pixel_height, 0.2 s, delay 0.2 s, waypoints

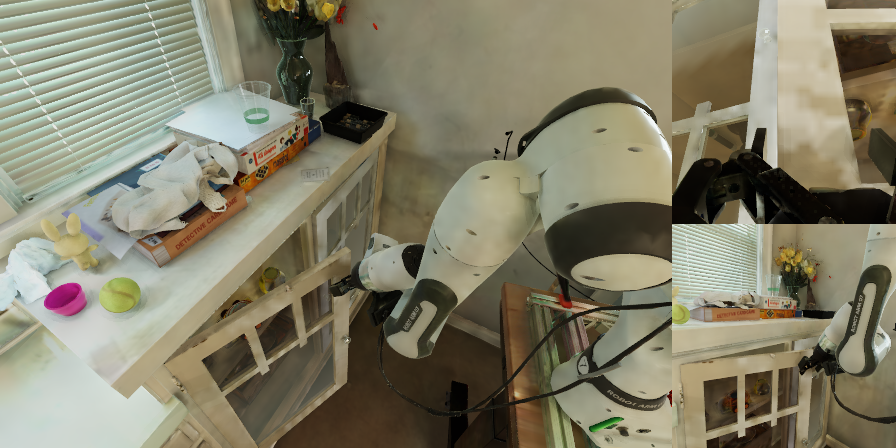R 27 736 544, -37 80 47, -79 0 -61, 77. Camera 932, 0 69 72, 100 0 0

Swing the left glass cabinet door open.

R353265292503474501494
